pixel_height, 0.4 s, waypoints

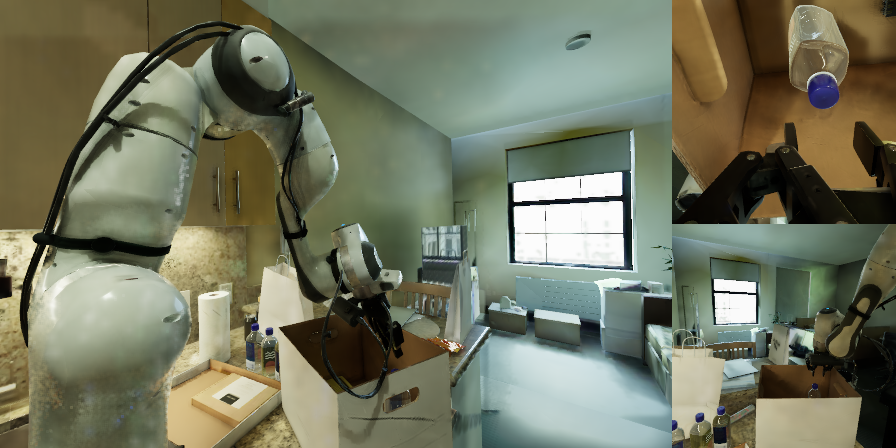R 140 327 702, 34 93 11, -37 2 93, 47. Camera 574, 0 0 100, 100 2 0

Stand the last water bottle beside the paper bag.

R391349243502497500499
